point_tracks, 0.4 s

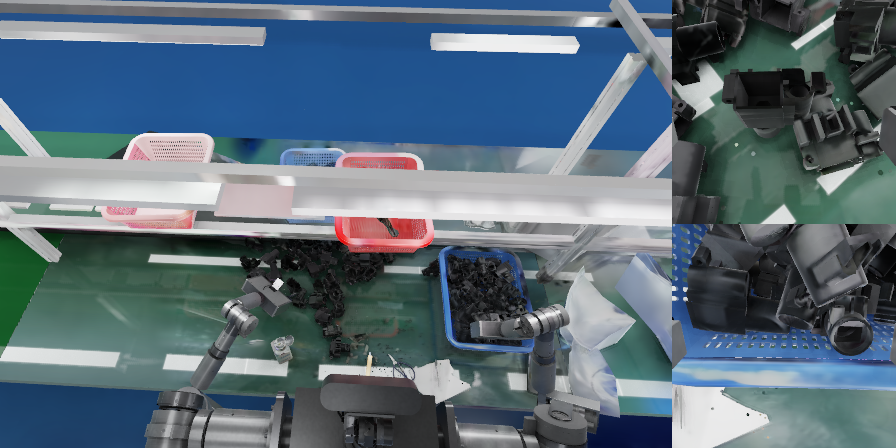R 487 354 1276, 0 33 94, 100 5 -1, 80. L -185 235 1439, 43 -6 90, 76 56 -33, 80. Camera 1424, 0 -57 -82
0: (501.3, 330.6, 1.163)
1: (471.0, 332.5, 1.277)
2: (502.0, 334.1, 1.275)
10: (265.8, 295.6, 1.331)
11: (295.3, 296.9, 1.423)
12: (275.6, 280.0, 1.456)

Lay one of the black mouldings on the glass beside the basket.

0: (501.5, 331.2, 1.164)
1: (471.2, 333.0, 1.278)
2: (502.1, 334.6, 1.276)
10: (271.4, 292.9, 1.365)
11: (299.4, 293.5, 1.457)
12: (280.9, 278.5, 1.489)
